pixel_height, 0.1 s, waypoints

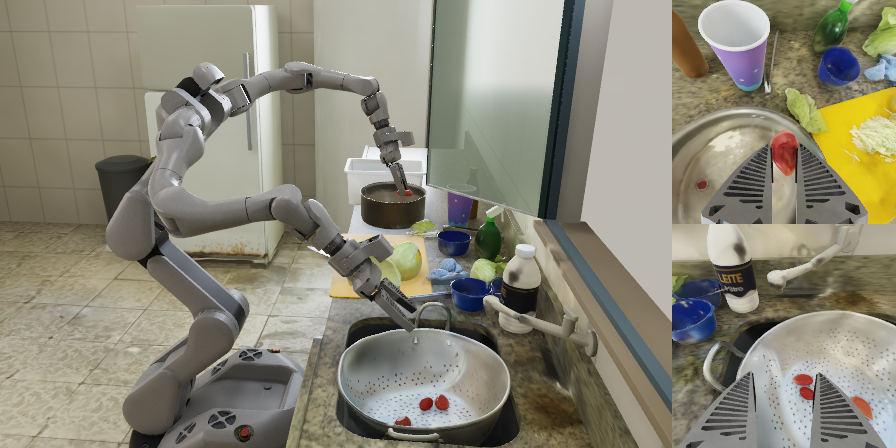R 176 692 1250, 71 69 -12, -17 1 -98, 79. L 248 625 2063, 32 90 -31, -39 -18 -90, 32. Camera 920, 0 34 94, 100 0 0

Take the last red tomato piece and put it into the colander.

R411305248496487491501 L403189311491505497499
